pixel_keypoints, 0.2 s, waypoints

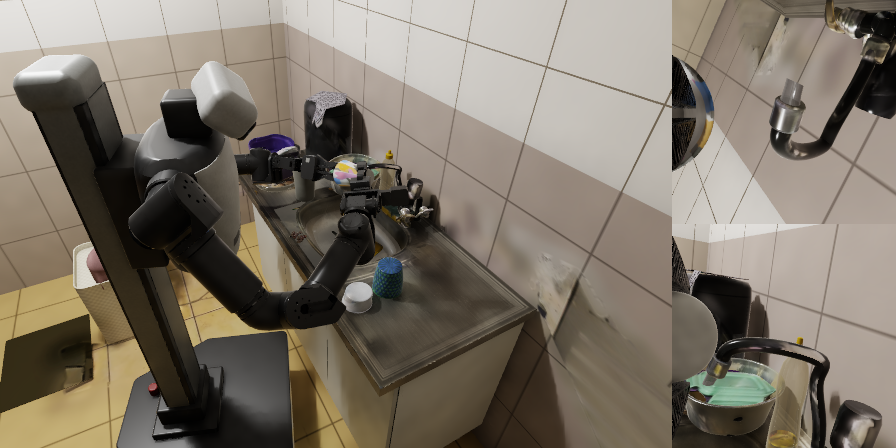R 91 -147 1282, 13 -42 90, 14 91 40, 61. L 42 -165 1359, 91 20 -35, 13 -97 -21, 5. Camera 936, 0 -80 -60

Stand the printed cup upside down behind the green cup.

R530443482531414490533433478 L477410500511404497508433503
